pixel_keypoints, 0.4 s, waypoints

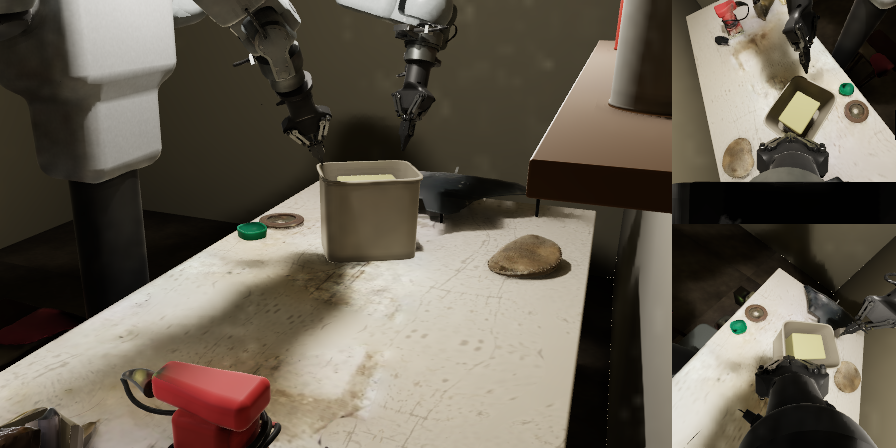R -28 -120 1269, 25 66 70, 94 -33 -3, 0. L 138 -158 1347, -19 98 4, -67 -16 72, 0. Camera 505, 0 -94 -33

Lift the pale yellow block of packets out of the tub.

R472339512484413511494408511 L582305499566391502573392502
